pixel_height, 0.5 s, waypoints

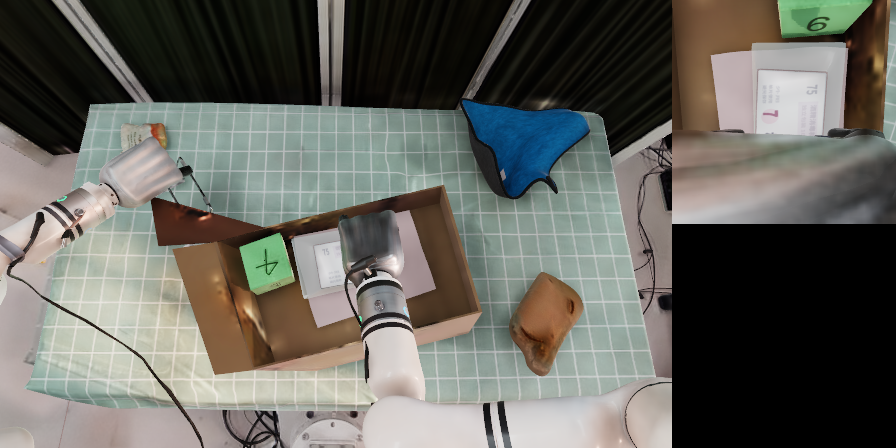R 46 644 131, -20 98 -7, -23 2 97, 76, tips -21 82 136, -30 146 144, -35 81 90, -47 85 70, -64 83 60. L -298 708 281, 0 100 -1, 84 1 54, 53, tips 37 86 127, 55 132 138, 46 80 79, 61 79 68, 78 78 56. Camera 844, 2 96 28, 100 -2 0

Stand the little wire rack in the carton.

R439274229495467491516t500498502i500503500 L166185124500500499447t490513480i496475491
